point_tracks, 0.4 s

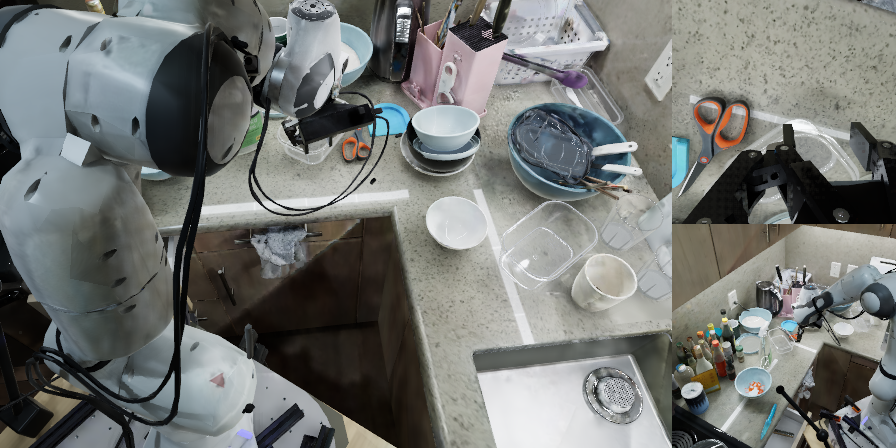R -40 -170 1020, -1 46 89, -93 33 -18, 50. Camera 880, 0 -54 -84
0: (316.0, 106.9, 0.913)
1: (332.7, 139.8, 1.026)
2: (302.1, 149.6, 1.014)

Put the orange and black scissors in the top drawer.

0: (344.5, 100.5, 0.941)
1: (362.7, 130.1, 1.061)
2: (318.0, 144.9, 1.036)
